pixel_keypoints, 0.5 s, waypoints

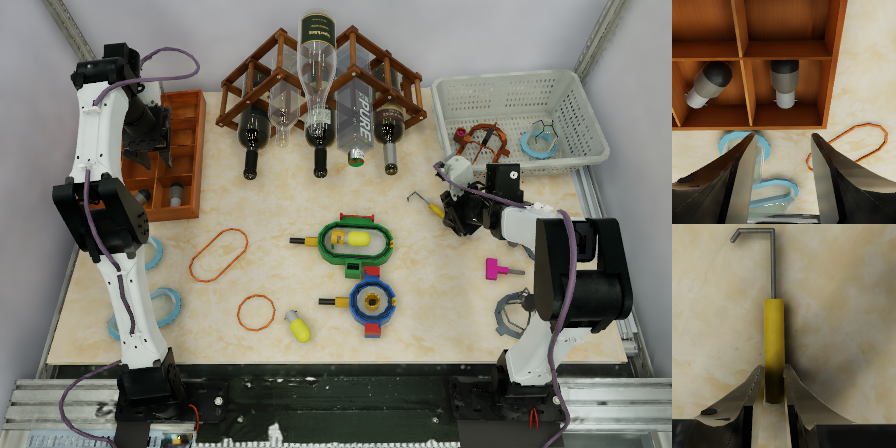R 245 -14 1071, -44 -14 89, 76 -59 28, 13. L -372 -132 1031, 2 30 95, 100 -10 1, 40. Camera 957, -4 -48 -87

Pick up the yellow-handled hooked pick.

R656486459611481465618473462 L300366500337404500311408500
